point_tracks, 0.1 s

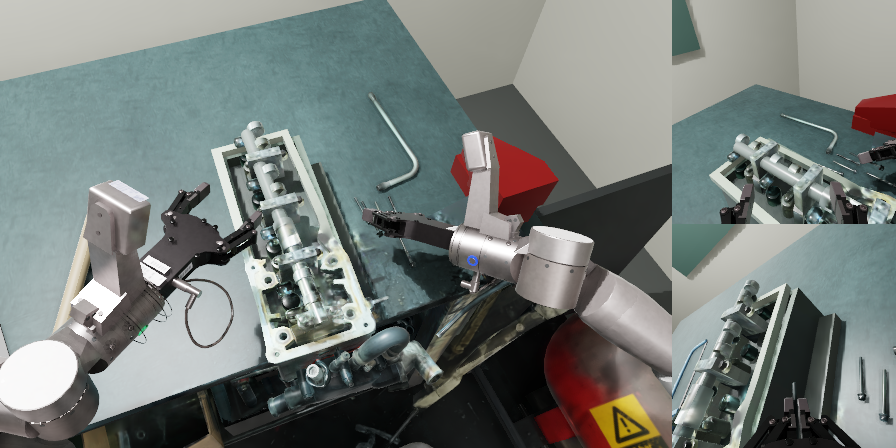R 50 -13 704, -79 -24 57, 59 -5 80, 4. L -131 -21 582, 48 -63 61, 86 46 -22, 70. Camera 689, 0 -53 -85
0: (445.9, 235.9, 0.636)
1: (366.0, 215.4, 0.694)
2: (374.8, 214.8, 0.713)
10: (156.8, 275.5, 0.509)
11: (258.3, 223.7, 0.572)
12: (197.7, 190.3, 0.592)

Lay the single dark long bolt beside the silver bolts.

0: (436.3, 256.6, 0.646)
1: (370.0, 233.7, 0.728)
2: (379.6, 231.4, 0.740)
10: (132.4, 288.4, 0.501)
11: (231.1, 226.9, 0.570)
12: (167.2, 204.8, 0.592)
